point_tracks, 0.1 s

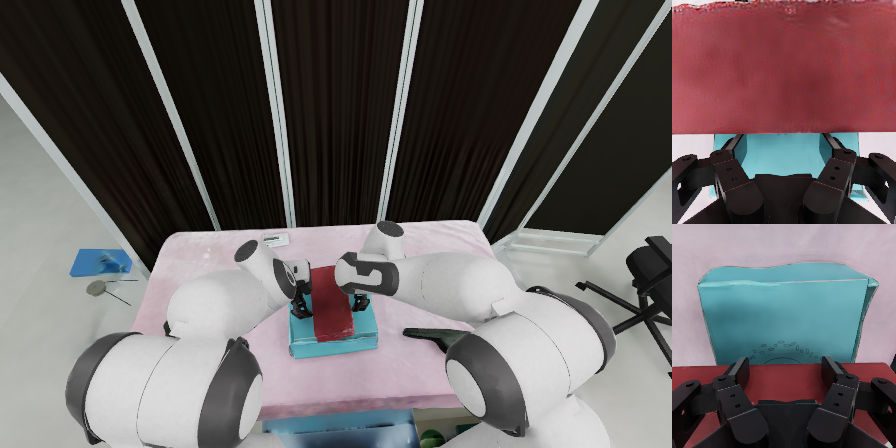R 55 233 1027, -24 68 69, 12 73 -67, 68. L -88 247 1020, 40 56 73, 13 75 -65, 68. Camera 1090, 0 -67 -75
0: (365.0, 276.2, 0.944)
1: (351.3, 285.9, 1.057)
2: (355.7, 310.4, 0.998)
10: (288.9, 286.7, 0.933)
11: (309.0, 316.0, 0.991)
12: (307.0, 290.5, 1.049)

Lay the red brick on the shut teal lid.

0: (360.6, 282.9, 0.950)
1: (347.0, 291.3, 1.063)
2: (350.6, 316.2, 1.004)
10: (292.2, 290.9, 0.940)
11: (312.6, 320.1, 0.996)
12: (311.0, 294.6, 1.054)
